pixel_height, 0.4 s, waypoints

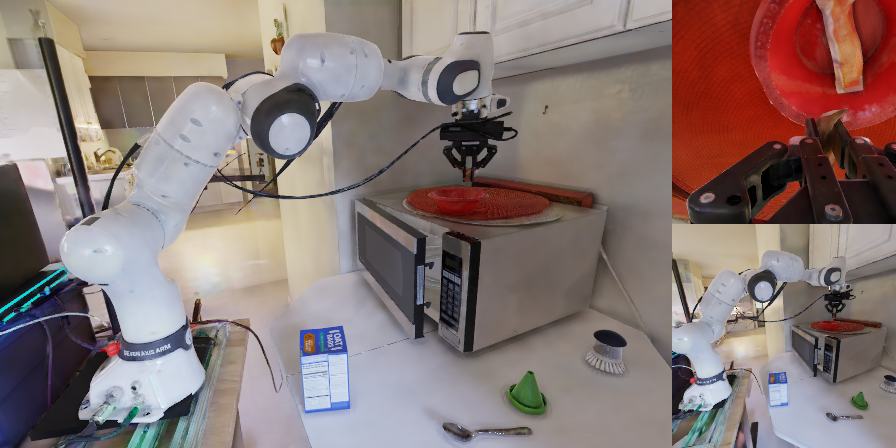R 353 145 891, 14 94 31, -91 0 42, 16. Camera 551, -1 28 96, 100 5 0

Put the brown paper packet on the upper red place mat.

R472182377524532485484
